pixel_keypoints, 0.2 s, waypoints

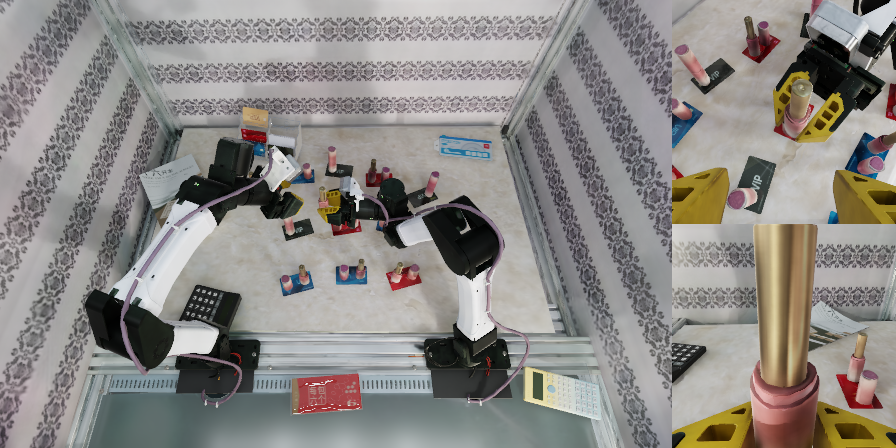R -35 -45 948, -100 -7 6, 9 -87 49, 24. L -99 -70 846, 63 -4 77, 56 71 -42, 51. Camera 957, -2 -50 -87

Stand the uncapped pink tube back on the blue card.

R533478500485479506487469494 L427451518476468514463440511
